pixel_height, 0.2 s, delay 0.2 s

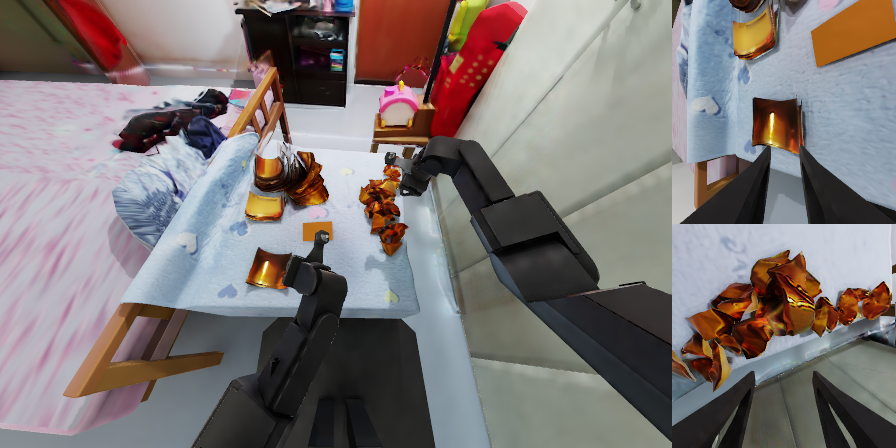R 231 488 422, -7 96 26, 41 -20 89, 57. L -102 508 163, -52 72 47, 79 61 -5, 29. Base. Camera 621, 1 87 50, 100 -1 0

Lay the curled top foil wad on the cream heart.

R407186133500500500501 L298258135506501497502 B500500500
